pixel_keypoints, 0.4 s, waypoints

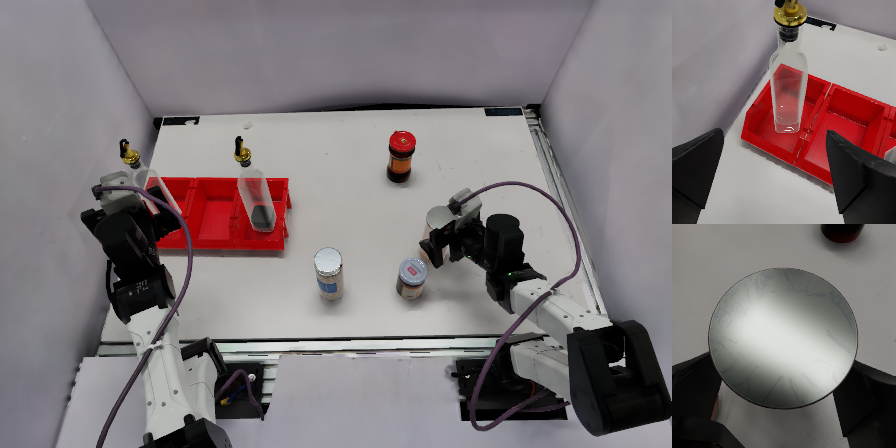R 229 20 977, -53 -44 72, 81 -51 28, 80. L -387 -25 846, -40 -66 64, 91 -37 19, 85. Camera 952, -4 -52 -85

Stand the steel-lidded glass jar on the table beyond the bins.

R642552499592521505610502493 L311545500331466500275497499
